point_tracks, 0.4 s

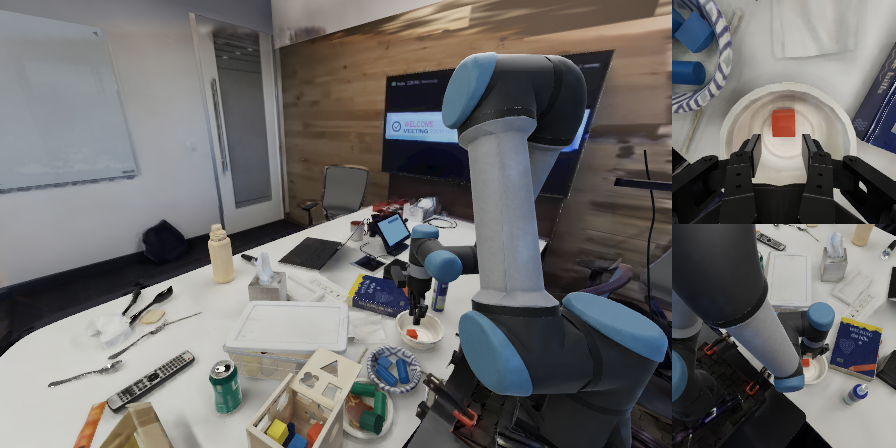R 253 295 869, -1 94 33, -2 -33 94, 37. Camera 684, 1 -93 -36
0: (418.6, 283.0, 0.830)
1: (417.2, 321.5, 0.842)
2: (412.0, 310.0, 0.896)

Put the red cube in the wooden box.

0: (417.7, 293.1, 0.839)
1: (416.3, 330.5, 0.855)
2: (410.8, 318.3, 0.908)
